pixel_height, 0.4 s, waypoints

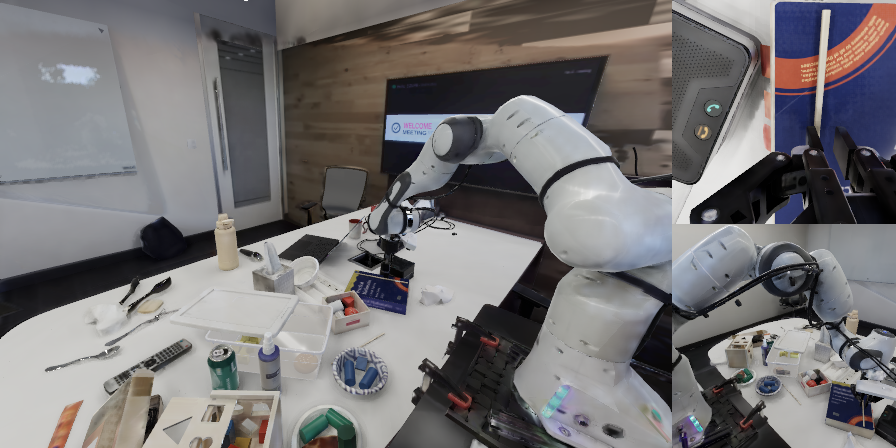R 231 578 996, 0 100 -1, -31 0 -95, 17. Camera 654, 1 34 94, 100 -3 0

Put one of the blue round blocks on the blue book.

R382280091509458501501
